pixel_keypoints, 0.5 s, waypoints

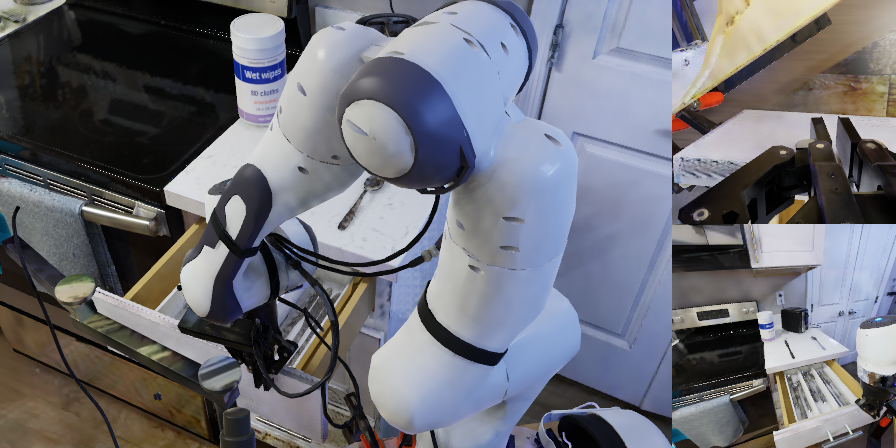R -114 246 1106, 8 87 49, -90 -15 41, 12. Camera 840, 1 -75 -66

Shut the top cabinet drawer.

R439600559467663581454657579
